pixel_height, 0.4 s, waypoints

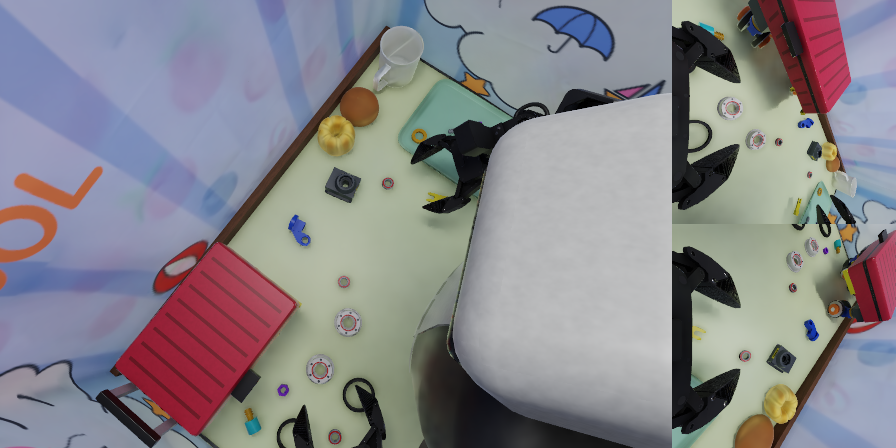R 164 772 242, -64 76 -13, -21 0 98, 92. L -12 746 -155, -26 65 71, 94 2 33, 92. Camera 871, 0 98 21, 100 0 0

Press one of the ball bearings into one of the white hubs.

R415187098500500500500 L331388111497501497500
